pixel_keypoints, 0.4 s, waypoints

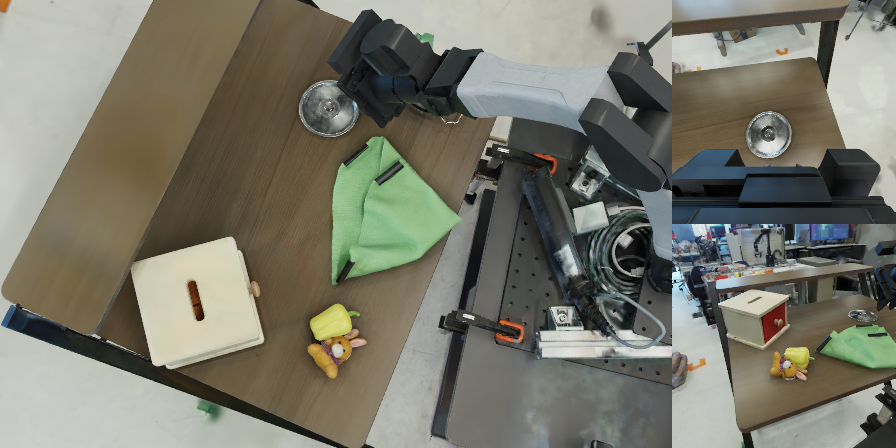R 57 -190 1218, -51 -15 85, 54 -82 18, 39. Camera 1199, 1 -22 -97

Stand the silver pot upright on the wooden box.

R690335499619306481643272479
